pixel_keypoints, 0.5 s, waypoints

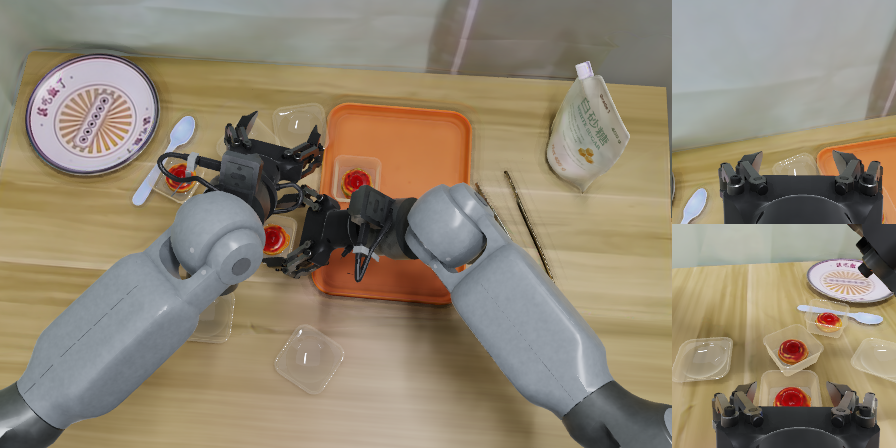R -95 13 1231, -75 5 66, 19 -94 29, 80. L -66 -134 1166, 19 -56 81, 97 24 -7, 80. Camera 1223, 0 -30 -96

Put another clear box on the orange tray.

R496514512425566513439475510 L426417500488362500411335500
